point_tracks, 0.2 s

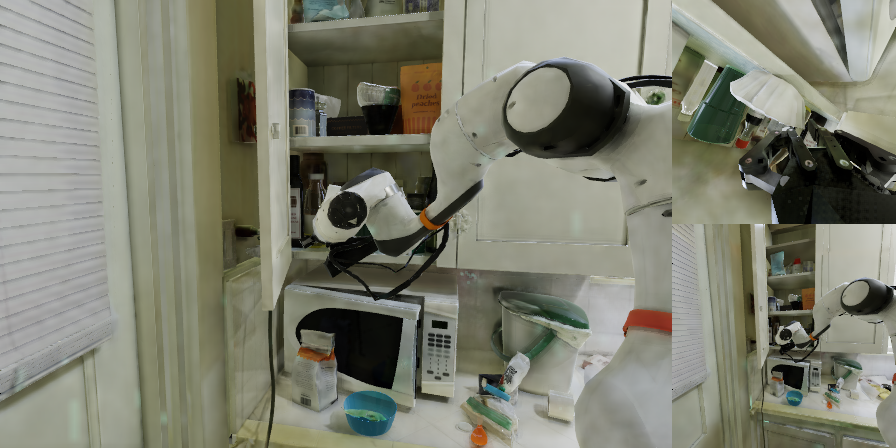R -40 30 1016, -18 15 97, -85 48 -23, 30. Camera 551, 1 -99 -12
0: (328.1, 229.1, 0.900)
1: (329.1, 230.8, 1.022)
2: (313.1, 239.8, 1.011)

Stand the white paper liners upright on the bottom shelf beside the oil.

0: (330.7, 222.6, 0.868)
1: (331.7, 225.2, 0.990)
2: (315.0, 234.6, 0.979)
